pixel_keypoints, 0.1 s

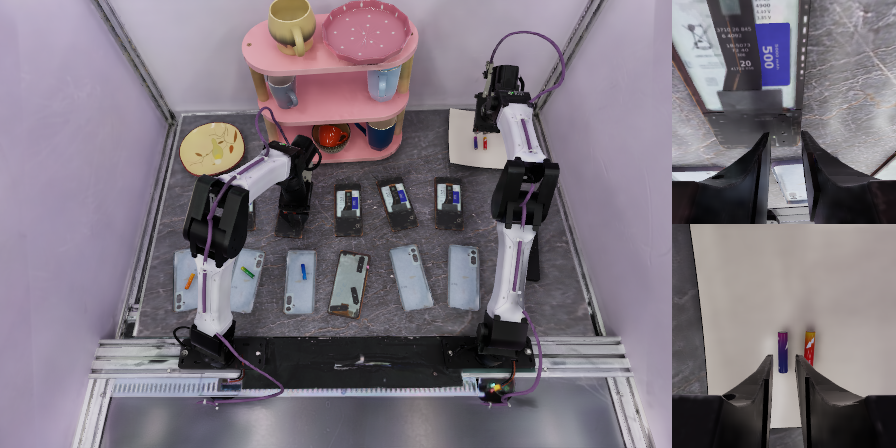R 409 -270 1154, 10 -16 98, 99 8 -9, 17. L -103 -7 1092, 5 45 89, 99 7 -9, 24. Camera 989, -4 -46 -89

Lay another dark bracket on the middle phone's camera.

R646354482628363485638364486 L455460490471495491452493491
